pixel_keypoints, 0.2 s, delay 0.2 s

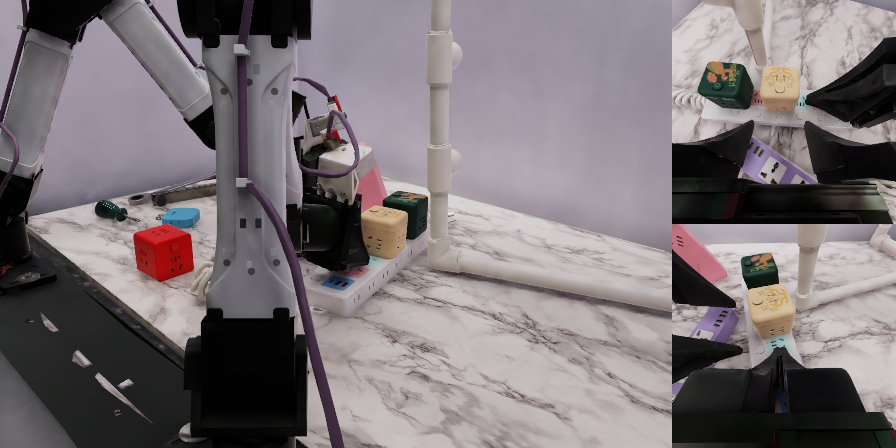R 35 40 823, 67 2 74, 71 26 -65, 0. L 13 -7 891, 82 50 -27, -45 28 -85, 80. Camera 369, 0 -94 -34

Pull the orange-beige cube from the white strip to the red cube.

R462556496519557497530562497 L446432499494500493527470495
